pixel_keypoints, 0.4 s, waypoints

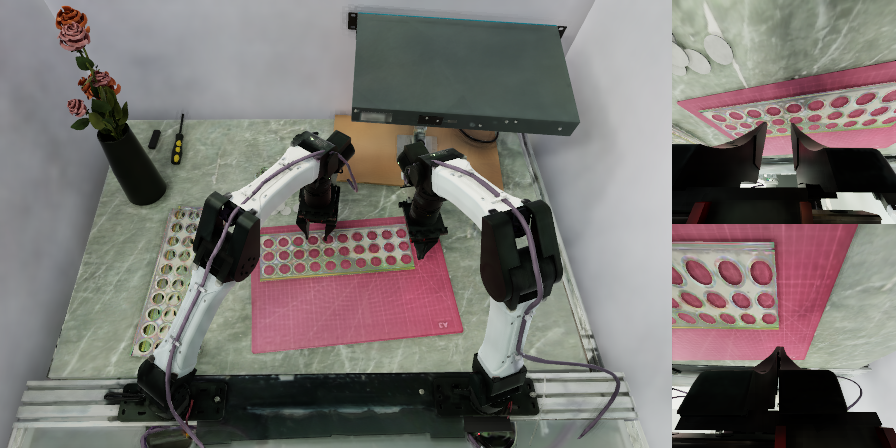R 186 60 1002, 0 54 84, 99 -10 7, 0. L -43 20 1050, -1 51 86, 99 9 -5, 37. Camera 949, 1 -52 -85

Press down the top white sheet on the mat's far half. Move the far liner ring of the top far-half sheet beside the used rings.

R564489516553533516562533515 L453458486470509483443498490
